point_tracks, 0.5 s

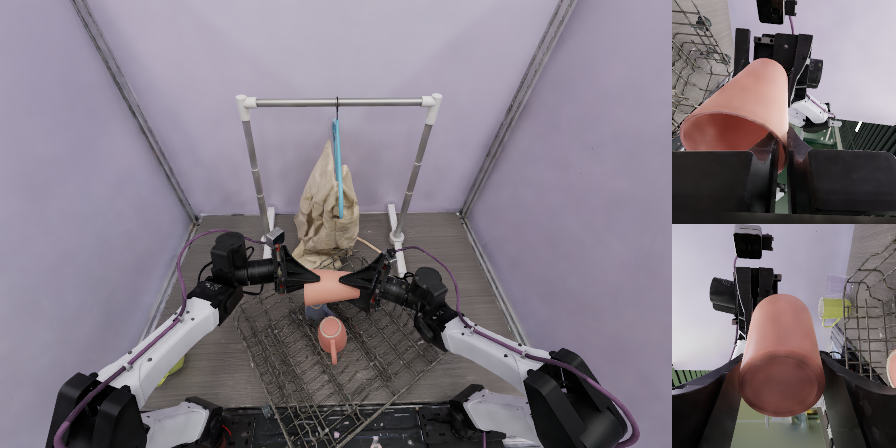R 22 151 665, -92 -29 25, -1 68 74, 69. L -52 124 637, 96 -8 25, 12 -71 -69, 7. Camera 851, 0 -68 -73
0: (393.7, 304.2, 0.634)
1: (345.8, 276.4, 0.632)
2: (344.6, 295.3, 0.698)
10: (260.1, 284.8, 0.607)
11: (314.1, 274.1, 0.628)
12: (313.3, 280.9, 0.647)

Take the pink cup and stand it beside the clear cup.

0: (397.7, 304.8, 0.636)
1: (349.9, 274.8, 0.629)
2: (348.5, 298.5, 0.707)
10: (255.8, 287.6, 0.603)
11: (309.7, 276.0, 0.631)
12: (309.1, 280.8, 0.645)
